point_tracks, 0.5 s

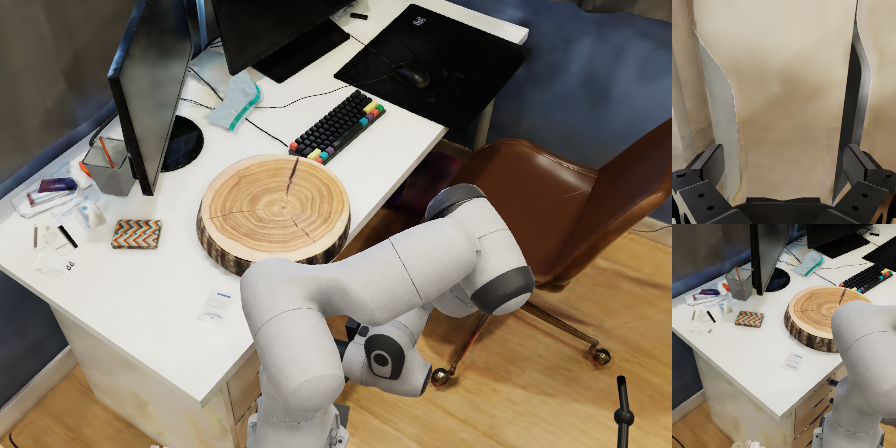R -114 263 1631, -91 -18 38, 14 72 68, 85. Camera 1304, 0 -65 -76
0: (334.0, 356.1, 1.585)
1: (280.1, 328.2, 1.595)
2: (289.1, 356.9, 1.666)

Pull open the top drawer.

0: (329.3, 354.3, 1.594)
1: (275.9, 326.4, 1.604)
2: (285.2, 355.1, 1.675)
